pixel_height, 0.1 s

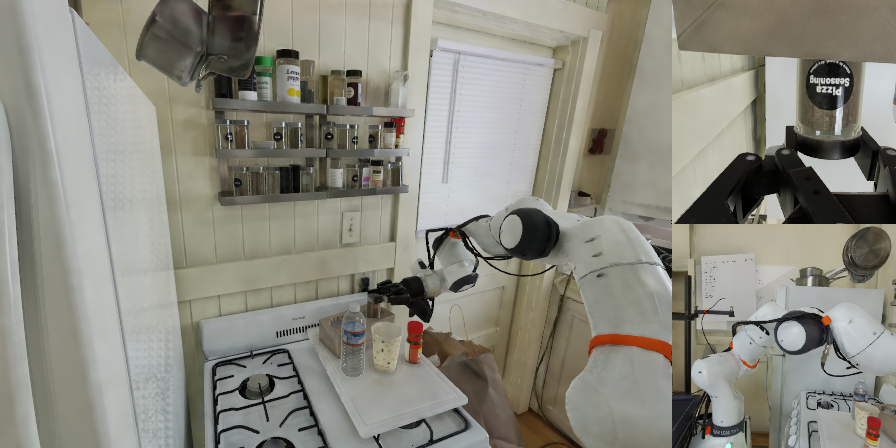R 125 454 937, -95 8 -31, 31 0 -95, 44. Camera 659, 0 23 97, 100 -1 0

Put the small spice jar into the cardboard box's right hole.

R372304176501500499460
